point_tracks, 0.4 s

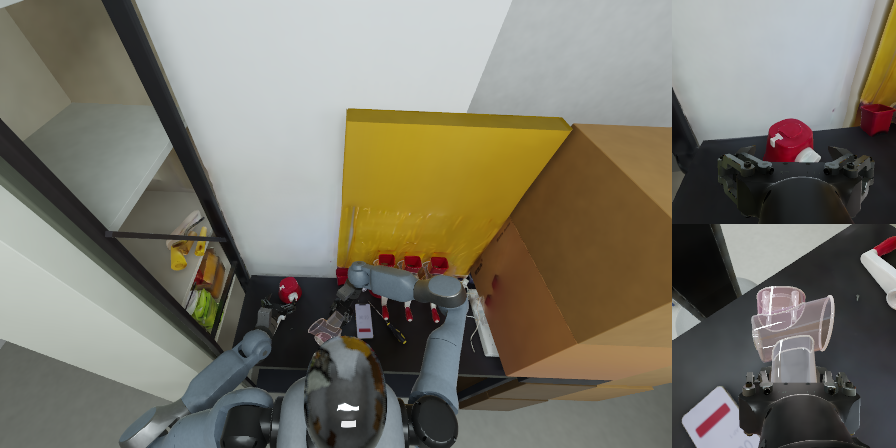R -1 438 1253, -32 82 48, -74 -53 41, 58. L -230 313 1239, 14 -34 93, 98 15 -9, 103. Camera 1275, 3 -64 -77
0: (344.9, 304.1, 1.196)
1: (342.5, 328.5, 1.237)
2: (329.4, 316.7, 1.269)
10: (274.3, 312.4, 1.127)
11: (297.3, 297.6, 1.233)
12: (270.2, 292.7, 1.244)

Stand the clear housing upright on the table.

0: (344.7, 303.1, 1.188)
1: (339.3, 324.5, 1.239)
2: (332.9, 319.0, 1.254)
10: (274.3, 312.4, 1.127)
11: (297.2, 297.6, 1.233)
12: (270.2, 292.7, 1.244)
